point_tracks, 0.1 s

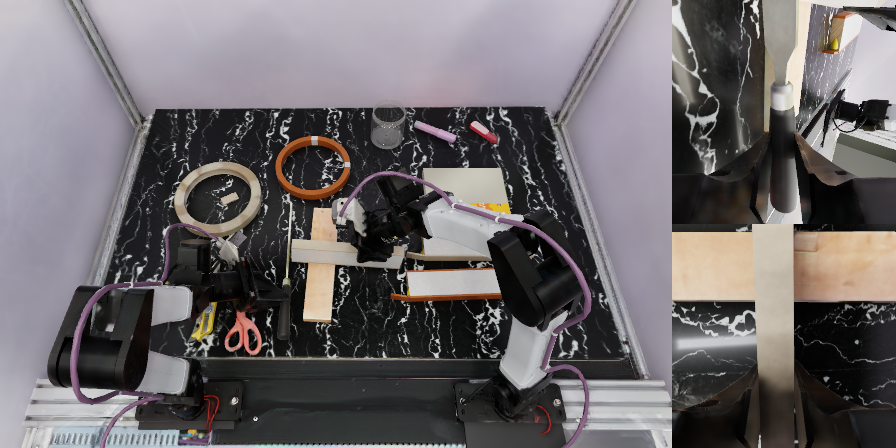R 52 64 1010, -68 36 63, 4 -84 53, 22. L -116 151 967, 84 -3 54, 45 -51 -73, 19. Camera 949, -2 -52 -85
0: (402.6, 233.9, 0.934)
1: (359.6, 261.8, 0.999)
2: (360.0, 244.9, 1.021)
10: (224.3, 303.7, 0.902)
11: (283.8, 292.8, 0.953)
12: (276.9, 300.3, 0.982)

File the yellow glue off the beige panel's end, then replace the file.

0: (402.6, 233.9, 0.934)
1: (359.7, 257.3, 1.004)
2: (359.9, 249.2, 1.015)
10: (226.3, 296.7, 0.906)
11: (284.1, 288.2, 0.962)
12: (280.6, 292.0, 0.977)
